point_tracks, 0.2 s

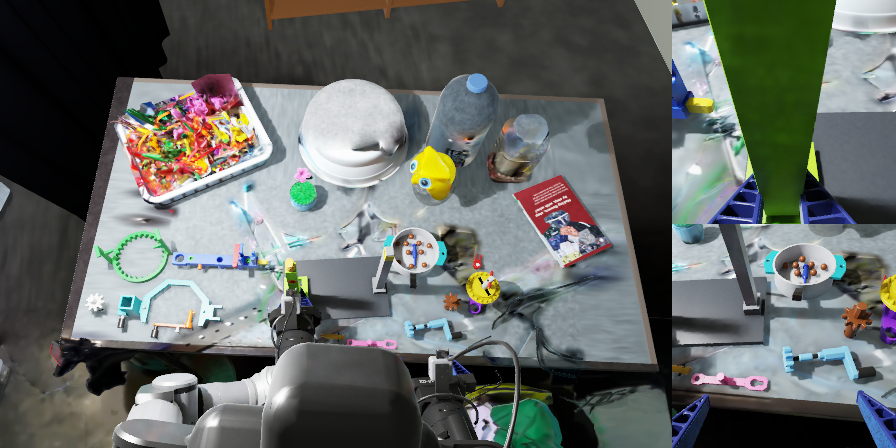R 193 294 1135, -9 -50 86, 100 -5 8, 103. L -101 166 1311, -6 -68 73, 100 -5 3, 24. Camera 1326, 2 -40 -91
0: (439.7, 403.7, 1.032)
1: (396.9, 361.7, 1.130)
2: (452.9, 357.7, 1.140)
10: (295.6, 330.2, 1.224)
11: (304.3, 290.0, 1.312)
12: (286.7, 290.9, 1.310)

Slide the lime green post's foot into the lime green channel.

10: (295.6, 326.9, 1.226)
11: (301.5, 287.0, 1.314)
12: (289.4, 287.7, 1.313)
